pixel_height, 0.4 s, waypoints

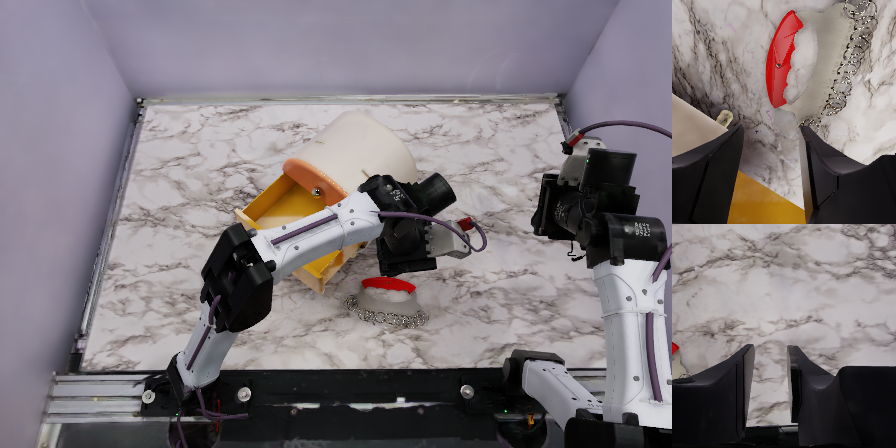R 363 716 417, 4 72 69, 100 0 -6, 26. L 111 839 391, 29 96 6, 3 5 -100, 44. Camera 965, 0 87 49, 100 0 0

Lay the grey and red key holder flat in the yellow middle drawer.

R545218249500500500501 L399271074495517520501
